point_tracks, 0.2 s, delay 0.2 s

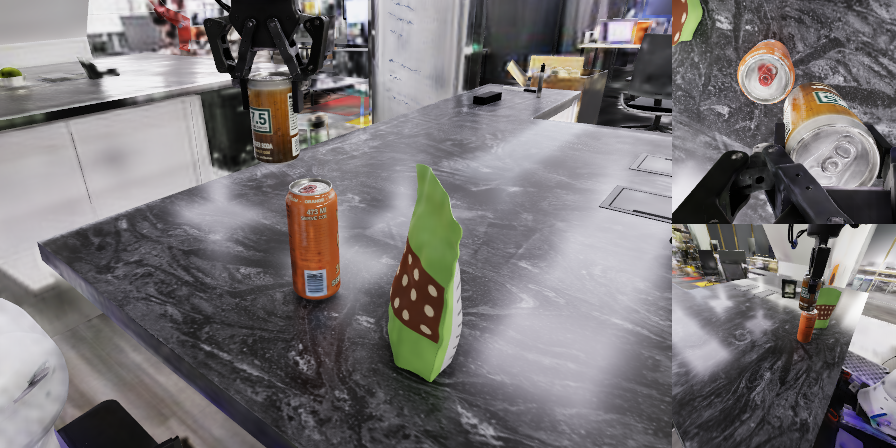R -77 -148 563, 2 89 45, -98 -8 18, 58. Camera 372, -3 -89 -45
0: (264.3, -7.4, 0.509)
1: (303.7, 103.4, 0.556)
2: (242.5, 101.7, 0.571)

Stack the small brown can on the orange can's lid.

0: (286.7, -10.9, 0.488)
1: (311.0, 103.9, 0.537)
2: (279.9, 103.8, 0.544)
